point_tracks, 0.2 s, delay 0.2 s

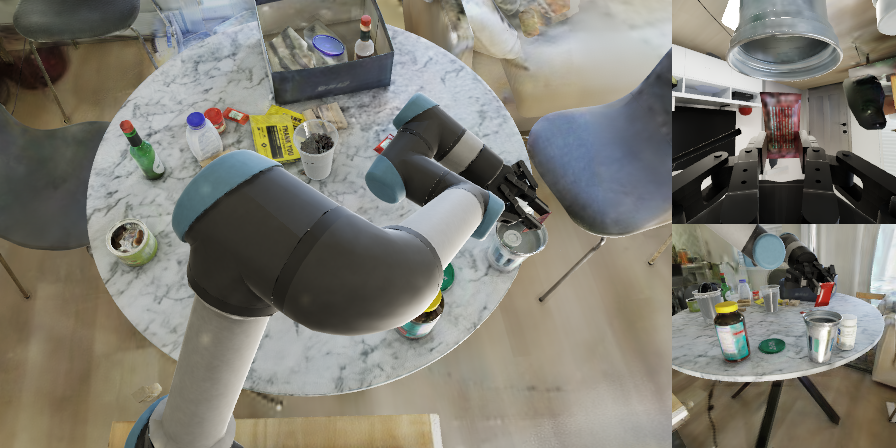R 355 -16 849, 78 63 5, 57 -73 37, 27. Camera 943, 0 -46 -89
0: (483.9, 172.3, 0.843)
1: (529.6, 224.7, 0.840)
2: (540.5, 205.6, 0.858)

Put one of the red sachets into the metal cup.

0: (483.9, 178.9, 0.856)
1: (534.0, 223.3, 0.856)
2: (538.3, 215.1, 0.863)
